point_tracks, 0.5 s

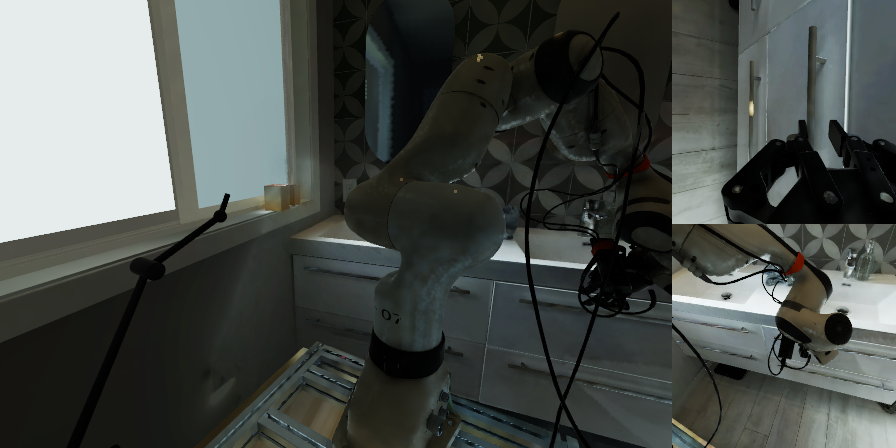R 683 198 790, -13 61 79, 28 -74 61, 25. Camera 324, -1 -97 -23
0: (628.2, 276.6, 0.695)
1: (589.9, 304.7, 0.776)
2: (585.7, 289.8, 0.804)

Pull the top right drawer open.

0: (629.7, 275.9, 0.698)
1: (591.5, 303.6, 0.779)
2: (587.6, 288.6, 0.807)
